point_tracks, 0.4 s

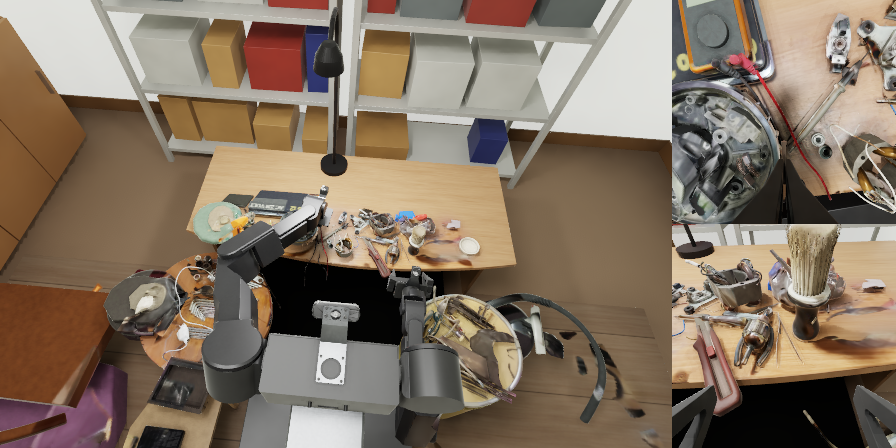R 250 174 1341, 7 -55 83, 99 11 -1, 99. L -63 -6 1419, 4 32 95, 96 26 -13, 2. Camera 1283, 2 -56 -83
0: (411.6, 298.6, 1.241)
1: (391.2, 272.3, 1.342)
2: (425.5, 276.0, 1.341)
10: (315.8, 210.7, 1.306)
11: (321.7, 223.0, 1.418)
12: (316.0, 221.5, 1.421)

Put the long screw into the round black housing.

10: (305.8, 212.0, 1.295)
11: (312.1, 225.3, 1.406)
12: (306.8, 224.1, 1.409)
